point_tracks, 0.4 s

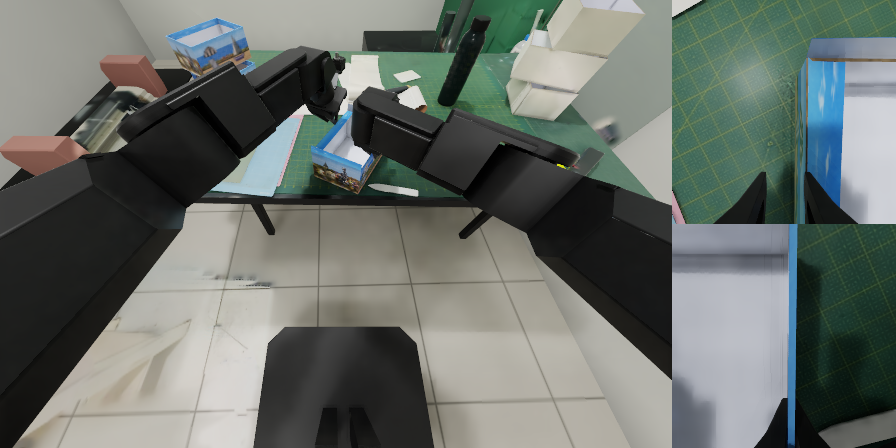R 109 -192 591, 14 26 96, 88 41 -24, 2. L -13 -298 605, 20 17 96, 88 40 -25, 22. Base. Camera 475, 0 -51 -86
0: (377.2, 123.9, 0.476)
1: (371.8, 153.2, 0.593)
2: (379.1, 155.8, 0.588)
10: (319.7, 85.2, 0.489)
11: (337.9, 121.0, 0.600)
12: (324.9, 117.0, 0.611)
base: (0.000, 0.000, 0.000)

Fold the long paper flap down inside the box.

0: (377.1, 124.0, 0.476)
1: (372.0, 153.4, 0.593)
2: (378.7, 155.8, 0.588)
10: (321.8, 81.3, 0.476)
11: (339.4, 119.3, 0.587)
12: (326.0, 115.3, 0.597)
